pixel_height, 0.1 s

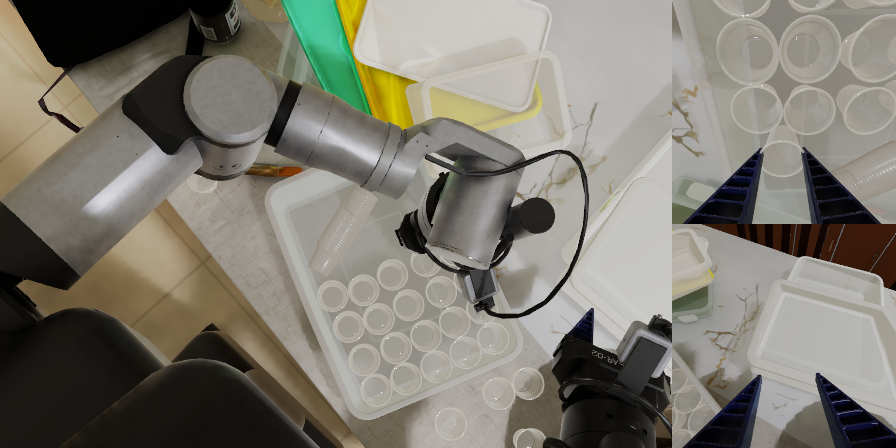R 336 789 -1, 36 61 70, 91 -9 -39, 55. L 136 913 133, 0 100 0, -92 0 -39, 40. Camera 965, 0 99 15, 100 0 0

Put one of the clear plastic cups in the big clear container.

R614324176500500500501 L430230043500500500499
